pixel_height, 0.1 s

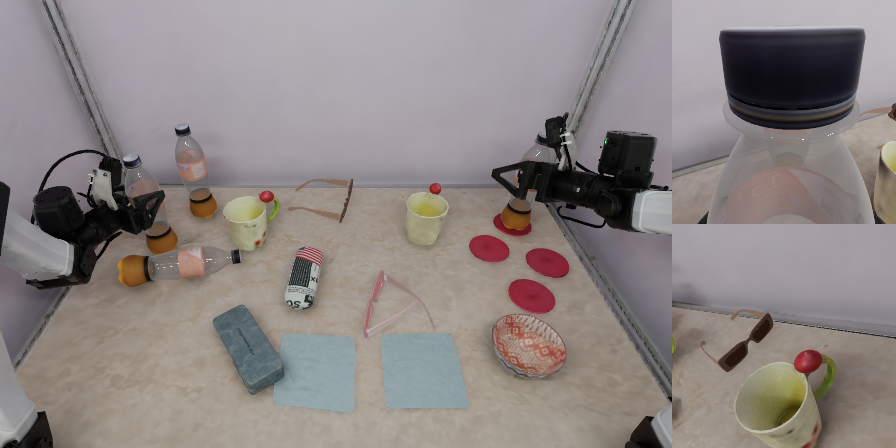R 334 431 649, -63 25 74, 77 37 52, 94. L -396 499 687, 41 3 91, 91 0 -41, 62. Camera 654, 0 65 76, 100 0 0

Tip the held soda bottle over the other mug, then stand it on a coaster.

R474189217470478522501 L143182182498501496472
